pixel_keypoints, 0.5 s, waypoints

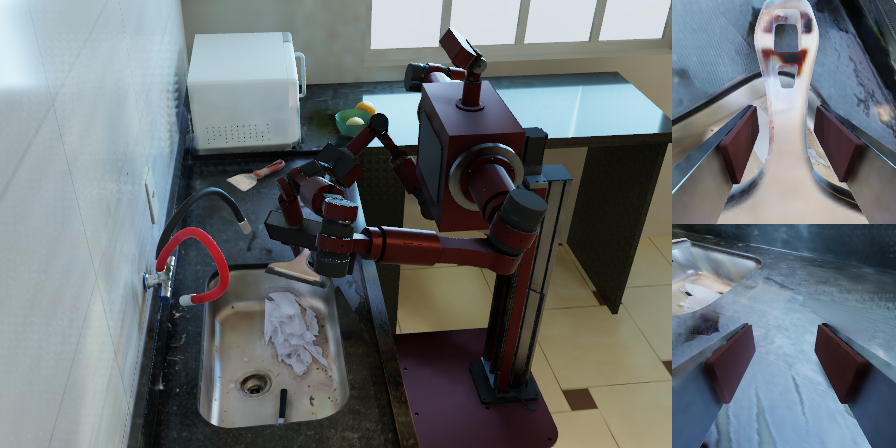R -67 -98 2107, -69 72 -7, -56 -47 69, 48. L -79 82 1861, 14 57 81, 92 23 -32, 46. Camera 1351, 0 -83 -56

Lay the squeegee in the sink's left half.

R483392535454431551452420546 L457569431467606441458605431
